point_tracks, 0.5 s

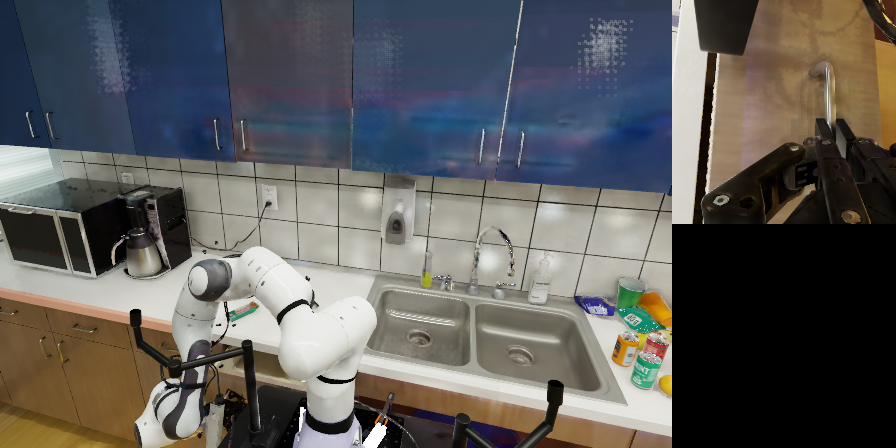R -279 585 1321, 73 6 68, -8 100 1, 9. Camera 1102, 0 -93 -37
0: (215.5, 414.0, 1.239)
1: (250.3, 399.9, 1.321)
2: (249.5, 408.8, 1.321)

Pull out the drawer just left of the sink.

0: (210.5, 420.7, 1.216)
1: (246.2, 407.8, 1.297)
2: (245.6, 414.0, 1.297)
